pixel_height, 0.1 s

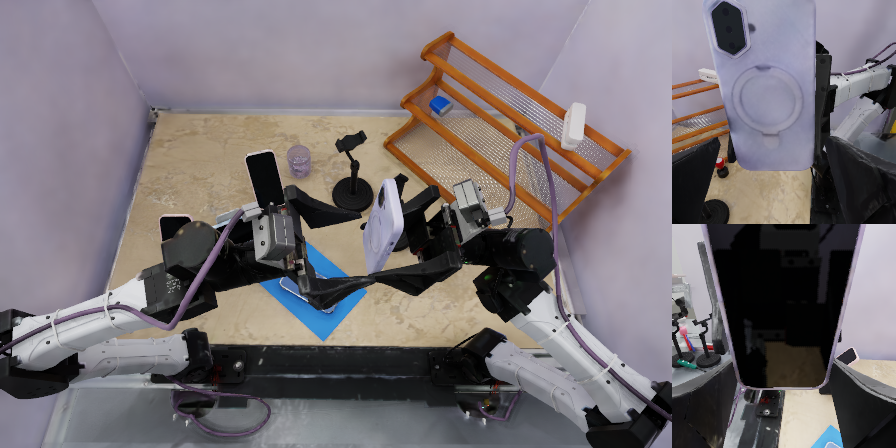R 59 524 244, -93 -35 -8, -9 3 100, 75. L 37 503 237, 96 -23 15, 16 5 -99, 89. Camera 957, 1 88 48, 100 -1 0

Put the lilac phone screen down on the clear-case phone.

R379261429501494506488 L355253464493498498499
